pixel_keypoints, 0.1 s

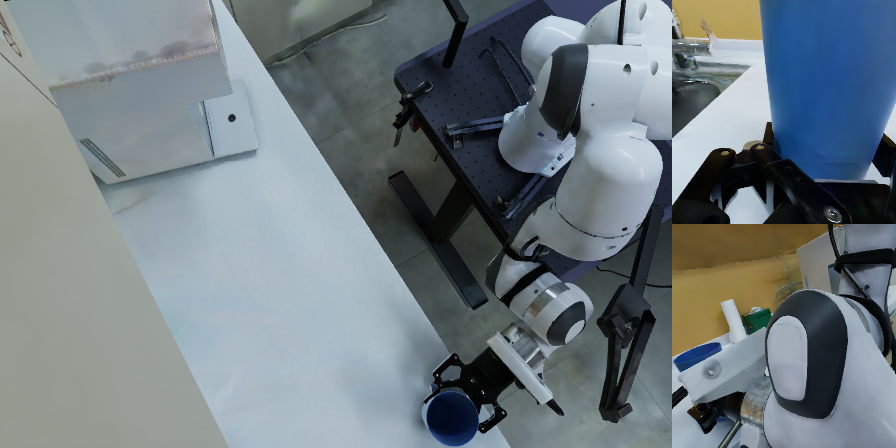R 189 354 959, -77 64 -6, -63 -74 23, 72. Camera 1082, 0 -29 -96

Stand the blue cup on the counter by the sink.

R649736503611819508591785497
